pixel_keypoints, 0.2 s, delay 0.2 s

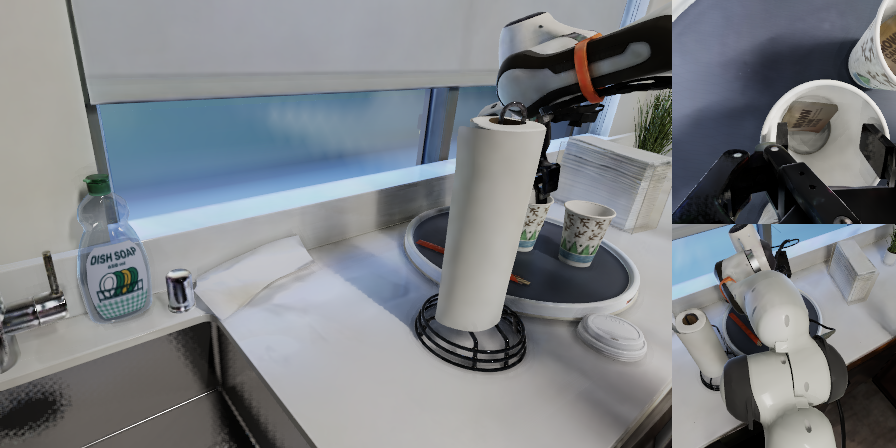R 401 -51 870, 25 85 46, 24 41 -88, 53. Camera 416, 5 -91 -41

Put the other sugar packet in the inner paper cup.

R693373495684447495707464494
